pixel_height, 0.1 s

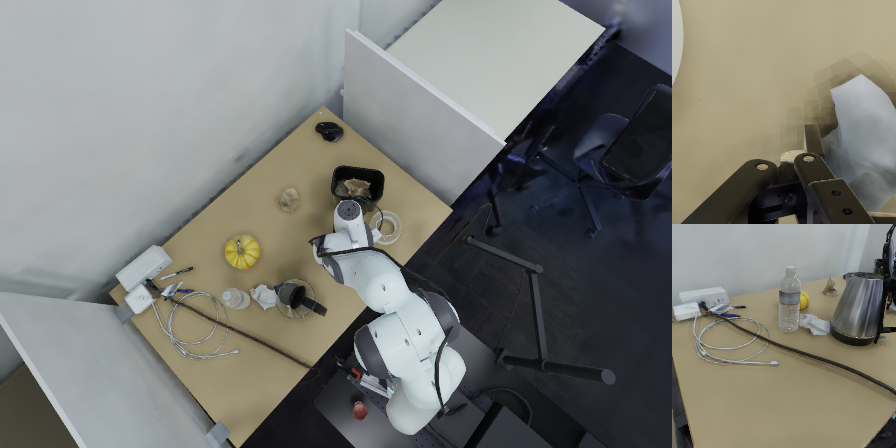R 30 1276 344, 0 100 0, -78 0 -63, 39. Camera 1300, -1 95 30, 100 1 0

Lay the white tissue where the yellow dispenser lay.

R340236058500500500461
